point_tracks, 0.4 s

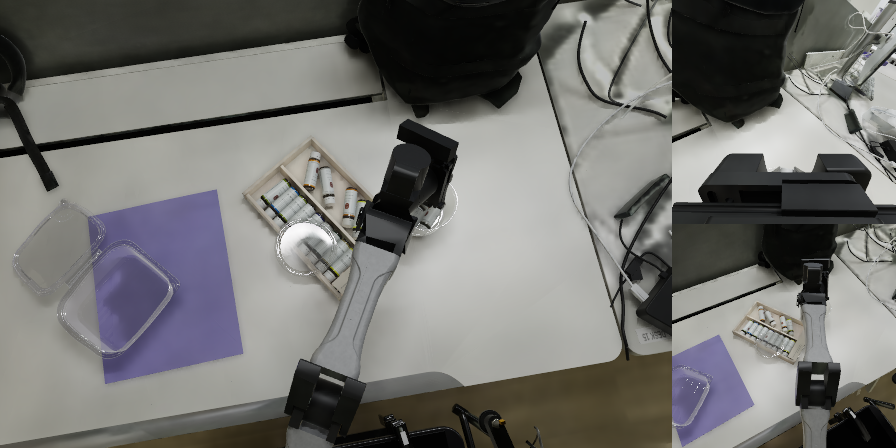R 190 -83 1021, 60 -49 63, 79 46 -40, 19. Camera 1089, 0 -28 -96
0: (407.5, 208.8, 0.946)
1: (433.6, 172.5, 1.029)
2: (452.6, 182.0, 1.014)

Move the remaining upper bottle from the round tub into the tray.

0: (410.5, 206.8, 0.942)
1: (439.2, 169.4, 1.021)
2: (456.0, 178.4, 1.007)
